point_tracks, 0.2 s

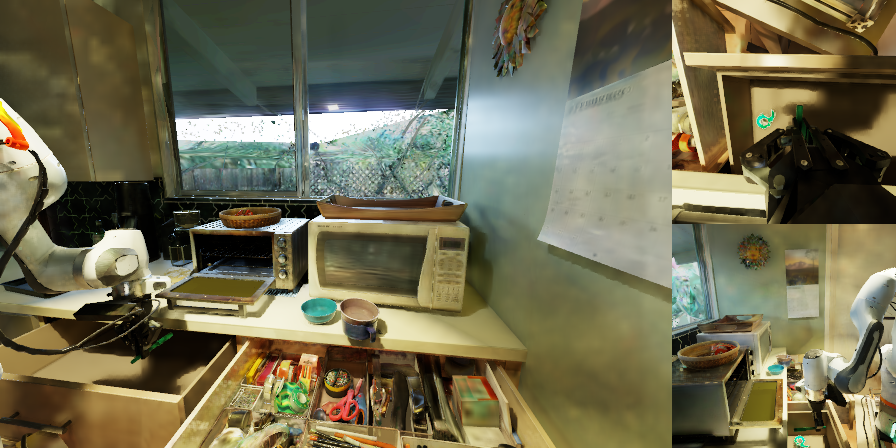R -535 357 702, 6 99 11, -99 5 13, 12. Camera 689, 0 -98 -19
0: (136.2, 311.8, 0.688)
1: (147.9, 353.2, 0.699)
2: (137.7, 352.9, 0.704)

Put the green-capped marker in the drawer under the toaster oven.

0: (127.7, 320.6, 0.695)
1: (137.0, 360.4, 0.712)
2: (130.8, 359.8, 0.715)
